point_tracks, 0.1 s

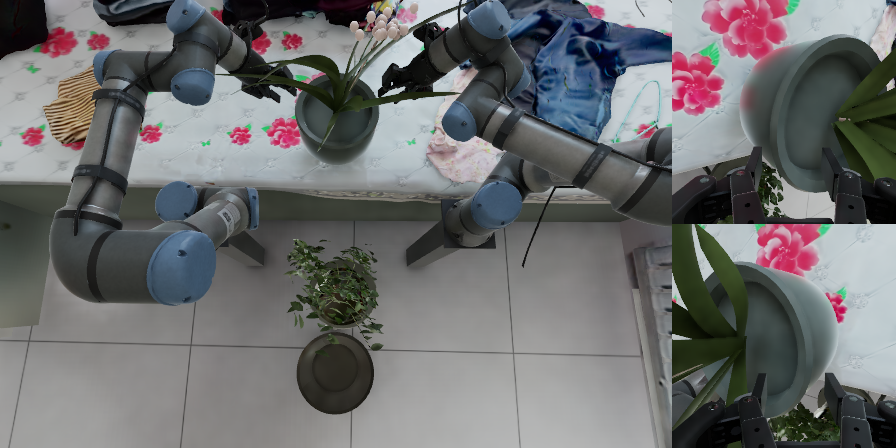R 140 -339 953, -55 20 81, 84 13 53, 50. L -133 -341 952, 54 20 82, 84 -13 -52, 50. Camera 1126, 1 -24 -97
0: (422.7, 71.2, 0.856)
1: (378.7, 91.5, 0.934)
2: (398.8, 100.0, 0.972)
10: (252.5, 69.8, 0.854)
11: (296.0, 90.7, 0.934)
12: (275.4, 99.1, 0.970)

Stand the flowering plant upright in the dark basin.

0: (422.9, 71.0, 0.855)
1: (378.8, 91.3, 0.934)
2: (398.9, 99.8, 0.971)
10: (252.6, 69.7, 0.854)
11: (296.0, 90.6, 0.934)
12: (275.7, 98.9, 0.970)
